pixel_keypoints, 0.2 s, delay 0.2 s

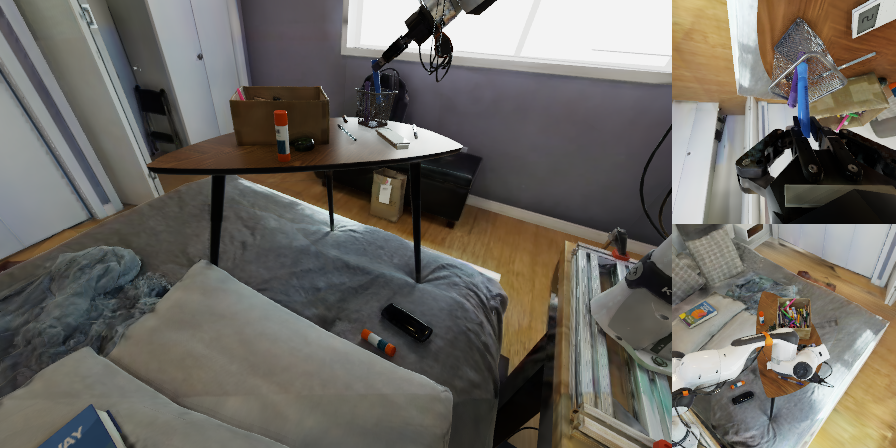R 120 -460 784, -74 47 48, -22 50 -83, 18. Camera 241, 3 -81 -58

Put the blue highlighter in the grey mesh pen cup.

R576248535542293526541294546
